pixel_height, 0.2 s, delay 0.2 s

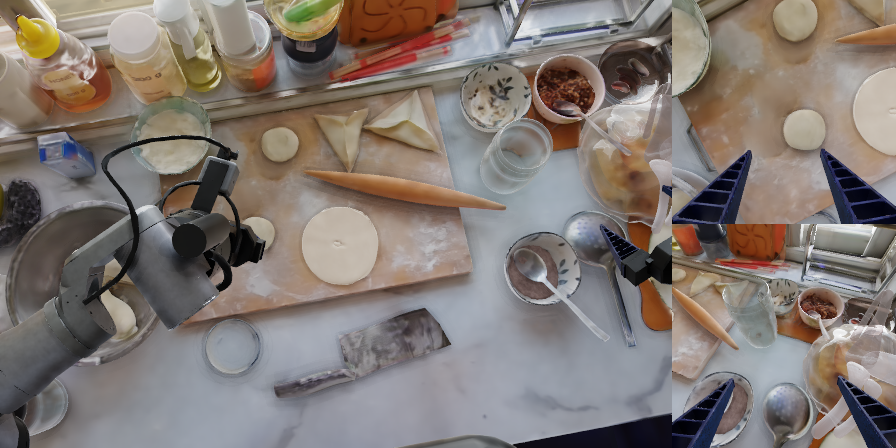R 407 836 212, -41 59 70, 86 -1 52, 103. L -156 917 202, 11 92 38, 96 0 -28, 69. Camera 1013, 0 97 22, 100 0 0

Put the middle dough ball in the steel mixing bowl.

L247229078502498500501
